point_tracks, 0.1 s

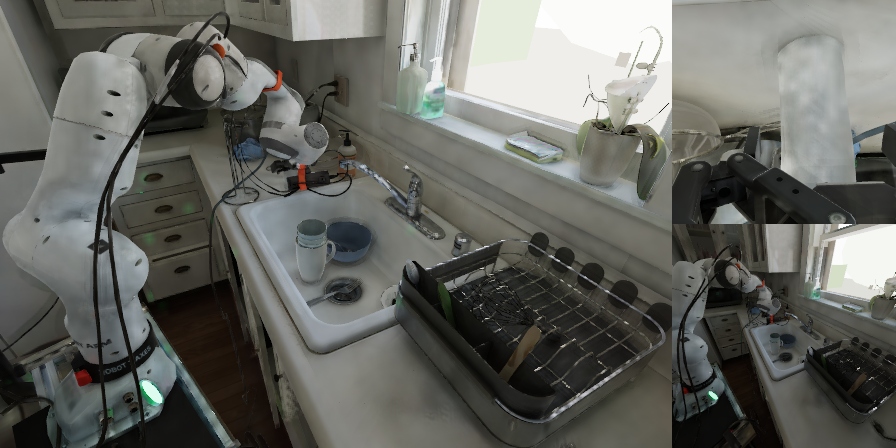R -160 -190 1246, -32 11 94, -92 21 -33, 88. Camera 589, 0 -84 -55
0: (297.5, 159.9, 1.133)
1: (304.8, 167.1, 1.264)
2: (275.0, 172.2, 1.227)

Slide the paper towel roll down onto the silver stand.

0: (297.1, 159.6, 1.135)
1: (305.2, 167.5, 1.266)
2: (275.3, 172.1, 1.232)
